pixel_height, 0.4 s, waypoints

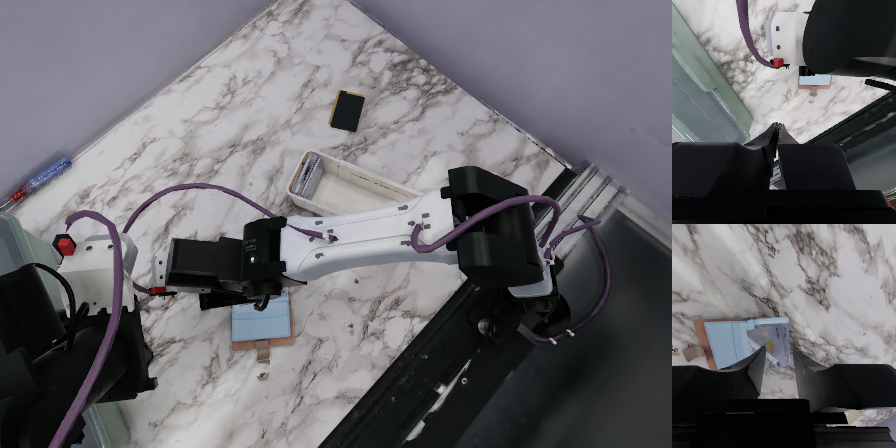R -153 696 136, -44 89 10, -13 -17 98, 41. L -227 509 10, -5 91 41, 99 1 11, 0. Camera 752, 0 95 31, 100 0 0

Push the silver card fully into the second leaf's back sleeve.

R244282043478501490545 L140352243500500500501
